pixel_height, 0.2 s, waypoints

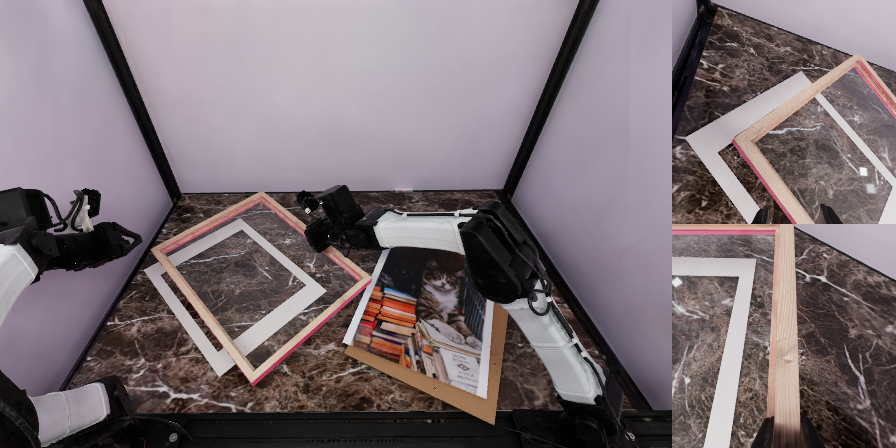R -74 578 621, -57 57 59, 71 -2 70, 14. L -433 466 476, 22 60 77, 92 -39 5, 27. Camera 671, -1 66 75, 100 1 0

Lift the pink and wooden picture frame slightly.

R296236084500503501486 L132240211512534542501
